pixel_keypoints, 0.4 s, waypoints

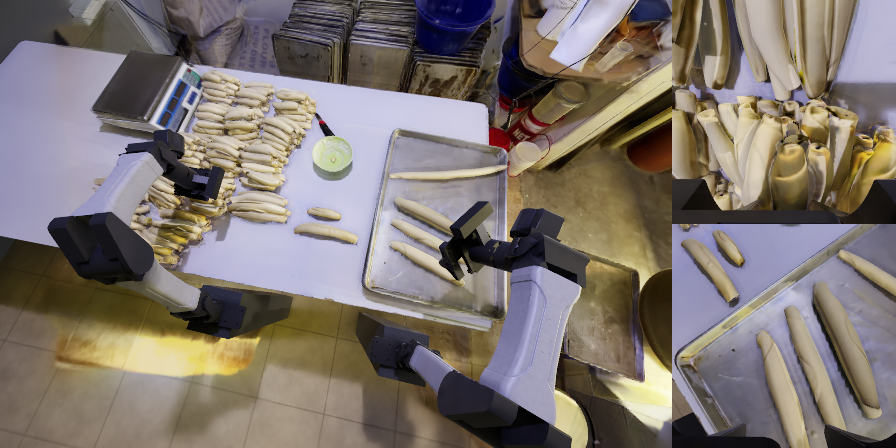R 304 82 604, -34 -11 93, 77 -60 21, 74. L -472 -120 779, 2 19 98, -19 96 -19, 46. Camera 794, -1 -31 -95

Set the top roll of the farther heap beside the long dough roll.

R661566499604564499628530499 L336427507359458507363439504
